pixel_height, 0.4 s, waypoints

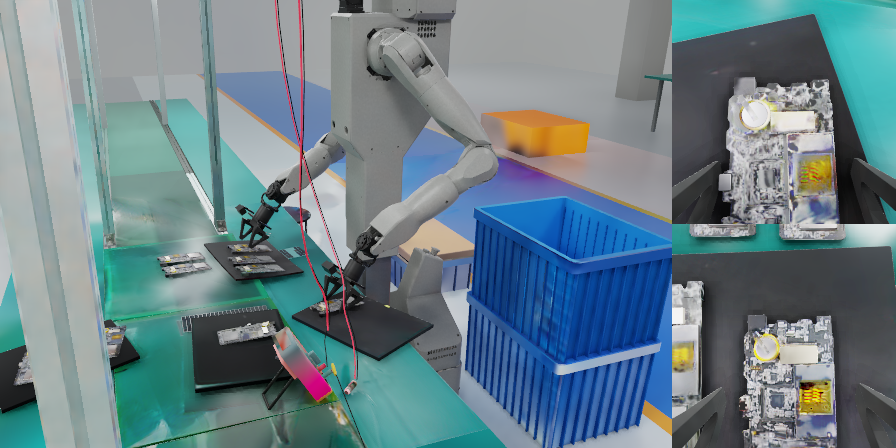R -329 834 2102, -55 79 -28, -46 -1 89, 89. L -5 871 1676, -51 79 -33, -54 0 84, 90. Base. Camera 895, 0 34 94, 100 0 0

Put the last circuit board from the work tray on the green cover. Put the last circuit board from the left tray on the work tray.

R248245044500500500501 L334303024500500500501 B500500500
